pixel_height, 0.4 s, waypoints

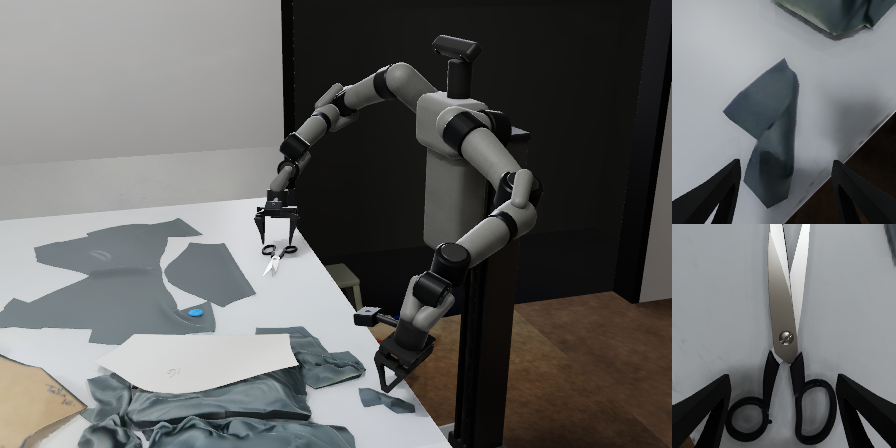R -157 756 1940, -2 96 -26, -100 -1 5, 68. L 108 761 1253, -24 96 15, 55 0 84, 60. Base. Camera 806, 0 34 94, 100 0 0

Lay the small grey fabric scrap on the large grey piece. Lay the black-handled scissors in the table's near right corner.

R277241050 L396383043501501500499 B500500500
